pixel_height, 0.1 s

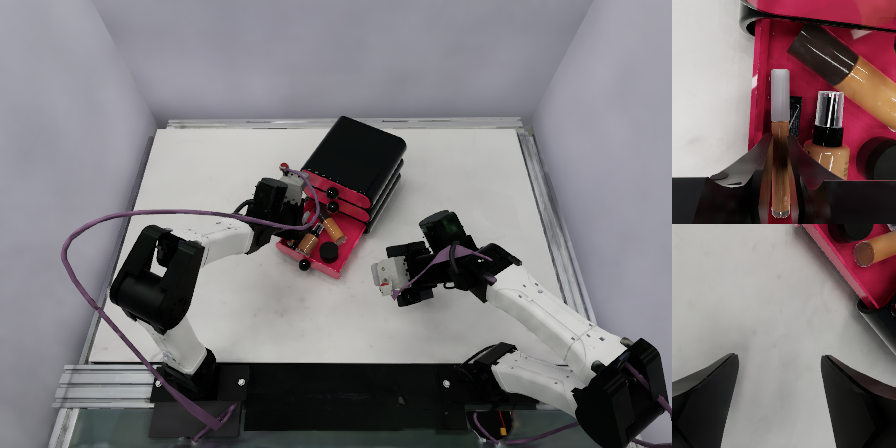R 123 825 365, -64 74 19, -19 -39 90, 60. L -110 906 537, 37 70 61, 91 -13 -40, 12. Camera 959, -1 86 51, 100 2 0

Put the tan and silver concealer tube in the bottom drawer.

R400275134500500500501 L300223059503502497488
